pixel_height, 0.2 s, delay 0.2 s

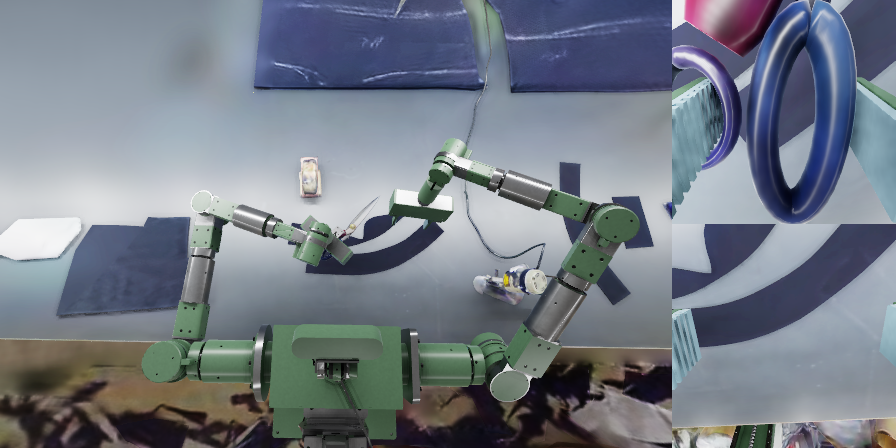R 214 1087 330, -7 99 -10, 99 6 -12, 86. L -15 1175 279, 8 99 8, 75 -1 -66, 53. Camera 1308, 0 96 29, 100 0 0

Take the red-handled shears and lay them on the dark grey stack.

R449228253517440499501 L292254131503517498460
